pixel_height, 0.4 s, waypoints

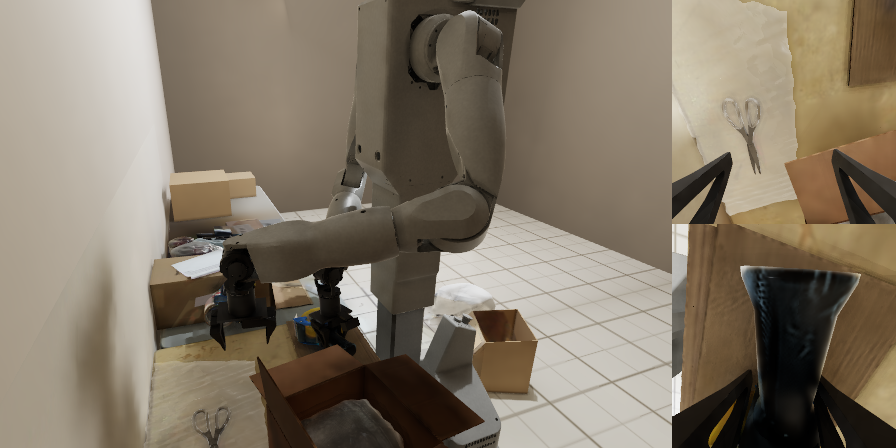R -7 699 955, 9 99 -10, -82 1 -58, 55. L -200 553 755, -1 100 10, 98 -1 20, 90. Base. Camera 745, 0 34 94, 100 0 0

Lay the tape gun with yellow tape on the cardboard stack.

R334345036500500500460 L246341192500500500499 B500500500
